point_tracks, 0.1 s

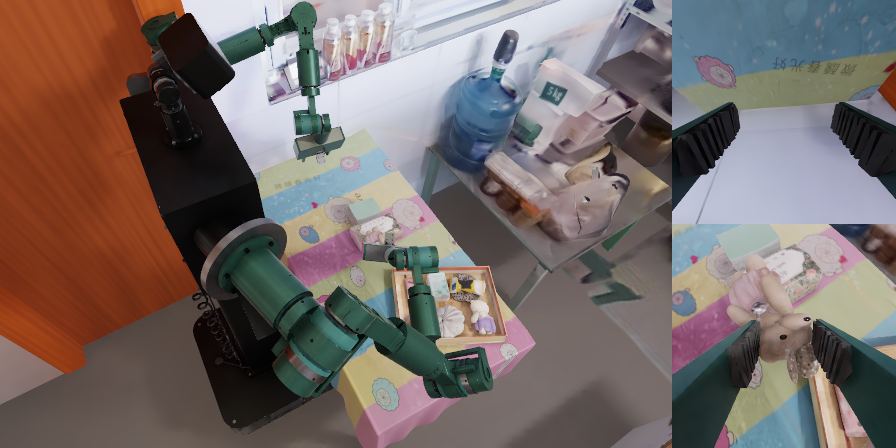R 147 79 1311, 0 -2 100, 100 10 0, 43. L -73 -236 1483, -15 14 98, -94 30 -19, 79. Camera 1230, 0 -58 -81
0: (389.8, 253.5, 1.191)
1: (374.4, 249.1, 1.311)
2: (395.2, 251.2, 1.311)
10: (318.6, 143.4, 1.366)
11: (300.7, 158.6, 1.474)
12: (328.3, 150.7, 1.493)

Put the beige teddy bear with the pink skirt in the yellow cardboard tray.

0: (410.8, 279.7, 1.156)
1: (405.3, 275.0, 1.276)
2: (412.0, 276.6, 1.274)
10: (318.5, 143.4, 1.366)
11: (300.6, 158.6, 1.474)
12: (328.4, 150.7, 1.493)
